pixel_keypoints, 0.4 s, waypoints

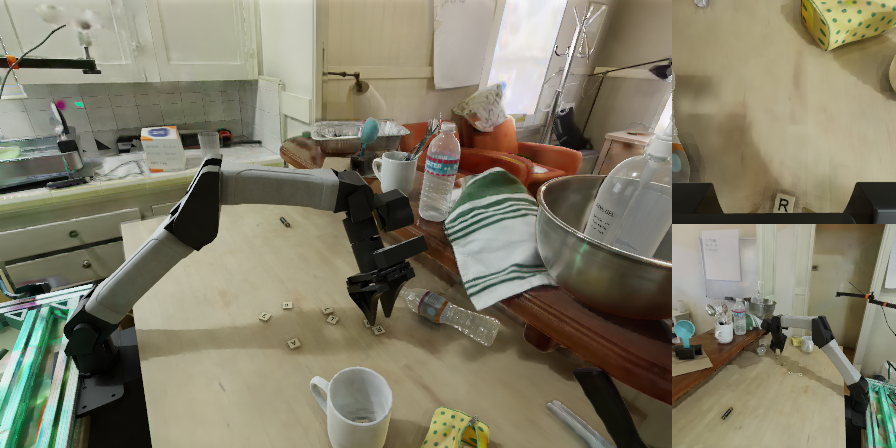R 81 175 650, 33 94 -6, -82 25 -51, 36. Camera 488, 3 -88 -47

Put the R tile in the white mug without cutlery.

R521560509551641507531656511
